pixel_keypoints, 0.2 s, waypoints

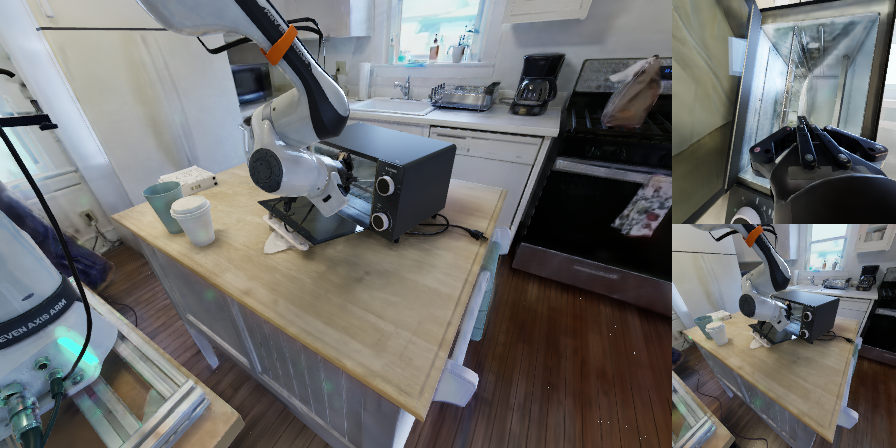R 45 -123 744, 46 -10 88, 16 -97 -19, 3. Camera 420, -5 -84 -54

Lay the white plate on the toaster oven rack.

R495431499515438498516430501
